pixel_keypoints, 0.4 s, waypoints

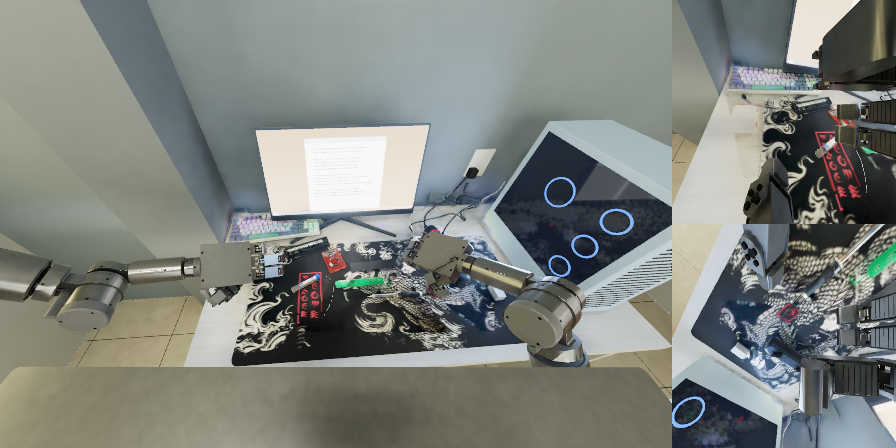R 279 143 645, 42 64 64, 19 63 -75, 87, tips -59 -45 148, -85 -143 146, -62 -165 144, -5 -90 65. L -225 133 629, -17 37 91, 81 -47 35, 80, tips -58 68 139, -75 157 130, -53 183 130, -11 105 32. Base. Camera 696, 1 -69 -72

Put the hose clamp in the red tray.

R597540493593553498615602487t500500500i501501500m500501500r500500500 L411558500436557503401588498t500501500i500499500m500499500r500500500
